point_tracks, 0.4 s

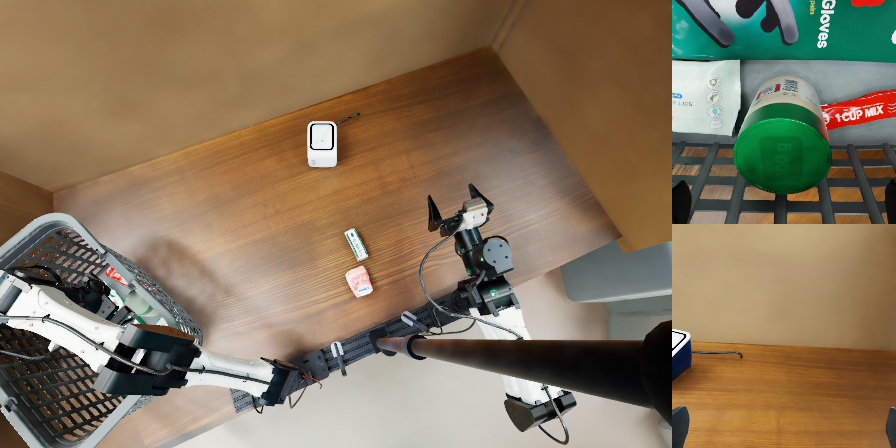R 279 -70 795, -24 -93 29, 96 -26 -4, 101. L -499 186 755, 5 28 96, -76 -61 21, 90. Camera 936, 0 -32 -95
0: (468.9, 241.6, 0.760)
1: (426.8, 201.5, 0.797)
2: (475.6, 188.3, 0.793)
10: (77.2, 302.2, 0.639)
11: (104.4, 289.2, 0.766)
12: (134.2, 320.9, 0.743)

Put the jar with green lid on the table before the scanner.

0: (468.9, 241.6, 0.760)
1: (426.9, 201.5, 0.797)
2: (475.7, 188.3, 0.792)
10: (97.5, 303.6, 0.686)
11: (123.0, 288.2, 0.815)
12: (151.3, 318.2, 0.791)
